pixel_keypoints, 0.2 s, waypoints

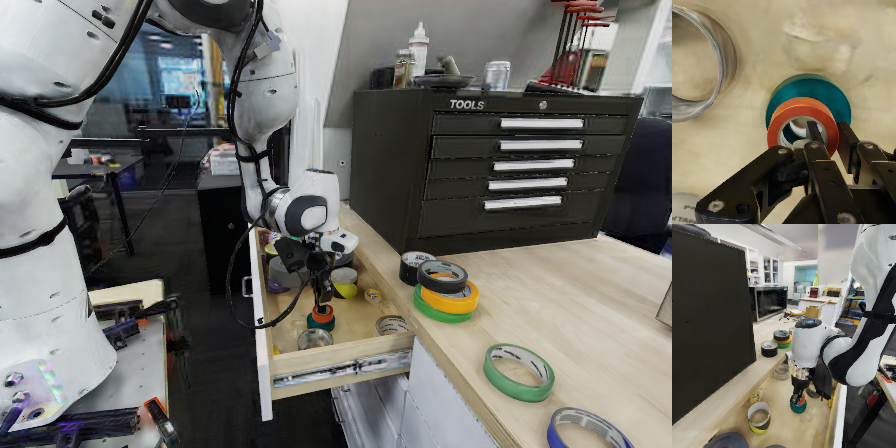R -40 207 830, -2 94 35, -37 -33 87, 14. Camera 388, 2 -93 -36

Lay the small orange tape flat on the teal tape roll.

R484558503486624511483617496
